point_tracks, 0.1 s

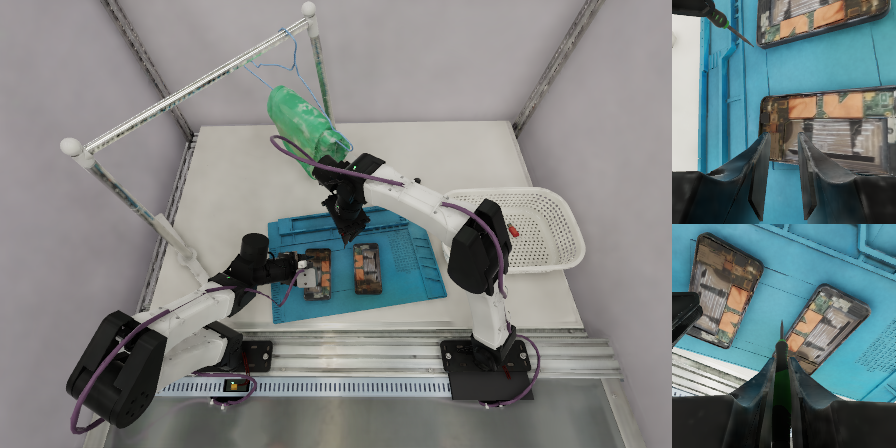R 26 33 821, -14 38 91, 89 -35 28, 11. L -64 102 853, 85 -7 53, 7 100 2, 23. Camera 851, -2 -49 -87
0: (355.8, 218.1, 0.712)
1: (340.8, 239.4, 0.817)
2: (351.9, 234.9, 0.826)
10: (267.5, 269.5, 0.790)
11: (312.2, 271.2, 0.854)
12: (311.0, 254.7, 0.853)

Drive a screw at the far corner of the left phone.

0: (338.2, 217.2, 0.726)
1: (329.2, 239.6, 0.831)
2: (334.0, 234.0, 0.839)
10: (267.7, 271.0, 0.792)
11: (312.5, 273.9, 0.853)
12: (311.6, 257.1, 0.853)
